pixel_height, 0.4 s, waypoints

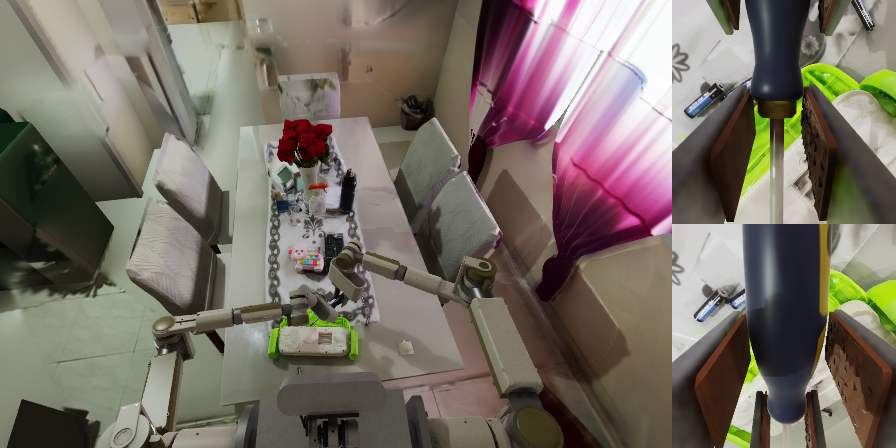R 16 1163 589, -15 98 -13, 67 0 -74, 37. L -26 1165 552, 30 91 28, 68 0 -73, 22. Camera 1302, 0 77 64, 100 0 0

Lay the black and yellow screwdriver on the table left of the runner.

R341298149500500500518 L329309138500500500482
